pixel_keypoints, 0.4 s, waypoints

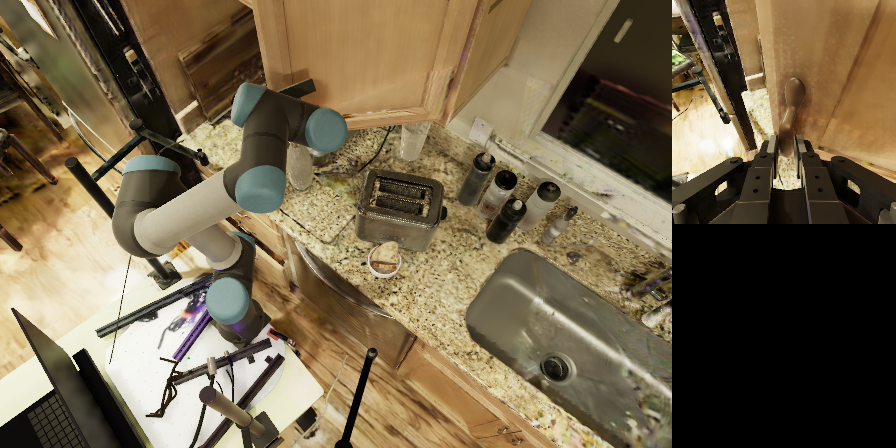R -116 -240 1058, -35 -28 89, 88 -43 21, 15. Camera 1435, 0 -46 -89

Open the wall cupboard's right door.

R473368484450365485458360483
